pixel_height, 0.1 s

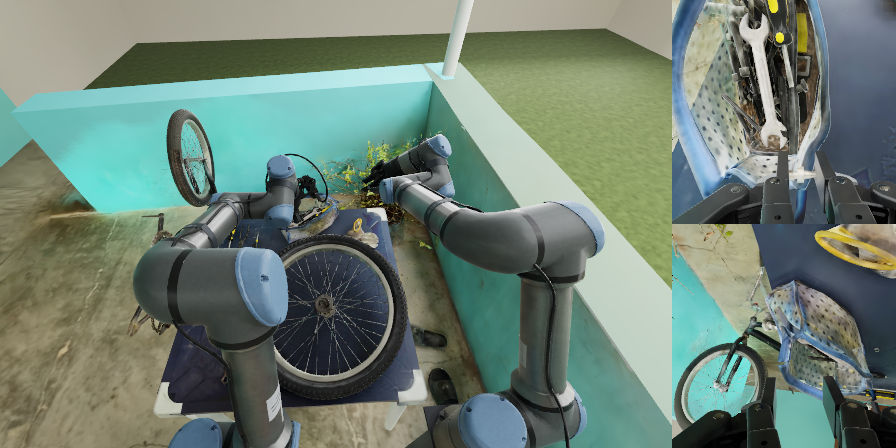R 99 739 858, -69 69 23, -11 21 -97, 34. L -164 811 765, 0 96 28, 51 24 -83, 19. Camera 969, -1 74 67, 100 2 0

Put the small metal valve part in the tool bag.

R366185230500500500501 L299206166501486516481
